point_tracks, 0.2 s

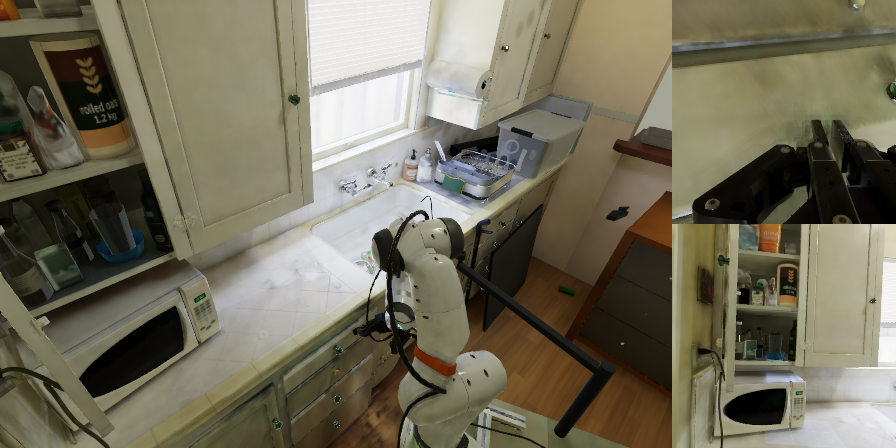R 81 413 1391, -71 40 59, -56 19 -80, 12. Camera 1028, 0 -82 -58
0: (381.3, 323.7, 1.320)
1: (359.2, 329.2, 1.403)
2: (355.0, 332.8, 1.378)

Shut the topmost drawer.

0: (386.5, 322.9, 1.305)
1: (364.1, 327.6, 1.391)
2: (359.4, 331.6, 1.363)
